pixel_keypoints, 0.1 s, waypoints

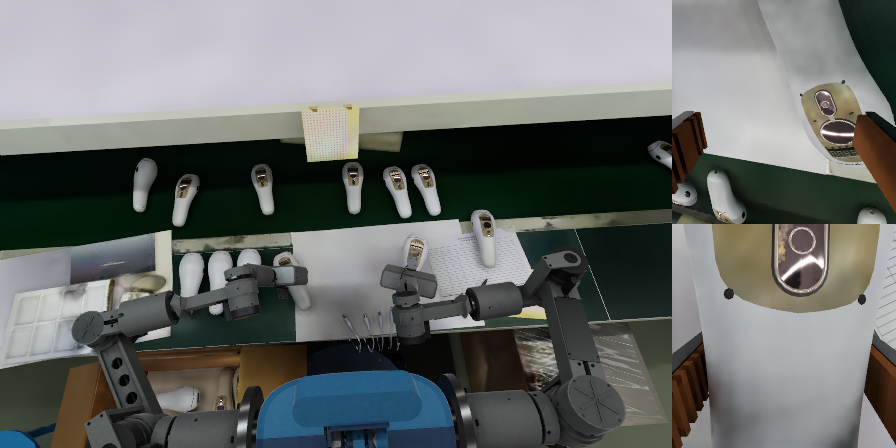R 212 140 1076, 22 -5 97, 96 21 -21, 51. L -119 152 1058, 29 17 94, -96 9 28, 61. Camera 1124, -2 -46 -89

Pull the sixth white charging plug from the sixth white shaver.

R571588500568573496578576504 L467589529480586523502586512
